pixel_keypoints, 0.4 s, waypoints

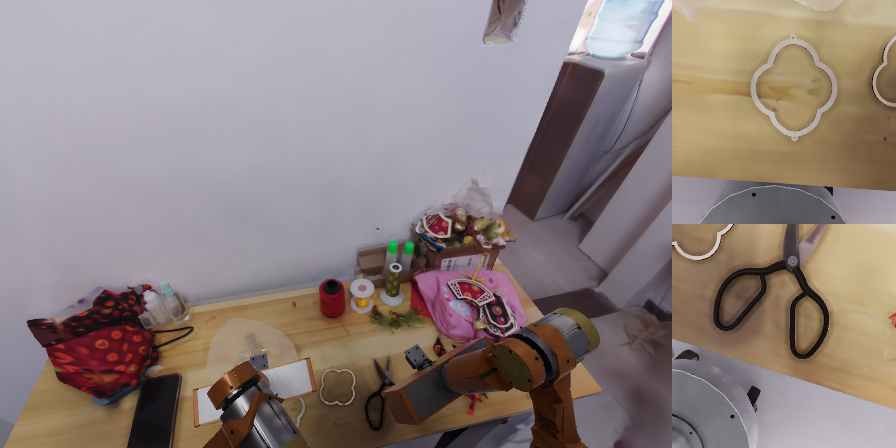R 136 278 553, -15 50 85, 88 -33 34, 84. L -115 292 549, -6 49 87, 96 -20 18, 84. Base. Camera 720, -2 -75 -66

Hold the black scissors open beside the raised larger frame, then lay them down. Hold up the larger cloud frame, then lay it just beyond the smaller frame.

R608730500554762500601718500 B520500500
